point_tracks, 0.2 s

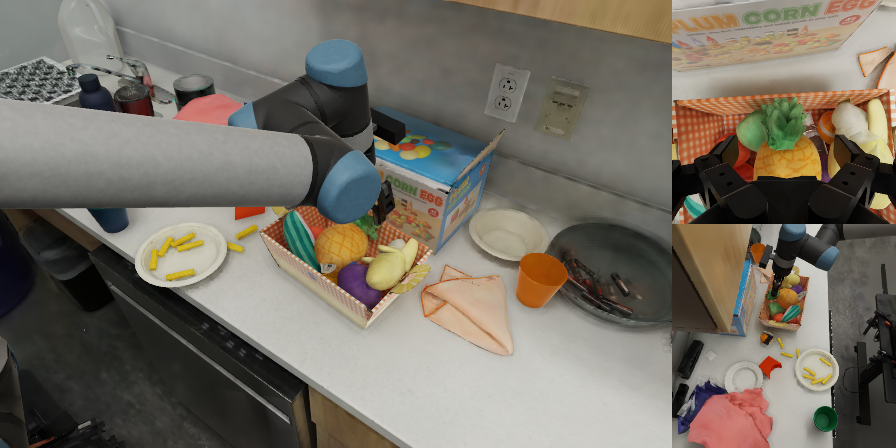R 42 -29 795, 15 62 77, 70 48 -52, 85. Camera 672, 0 -74 -68
0: (351.7, 158.2, 0.703)
1: (339.0, 194.5, 0.823)
2: (382.4, 222.1, 0.768)

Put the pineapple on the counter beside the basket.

0: (351.1, 167.0, 0.714)
1: (340.4, 202.9, 0.831)
2: (379.2, 227.3, 0.783)
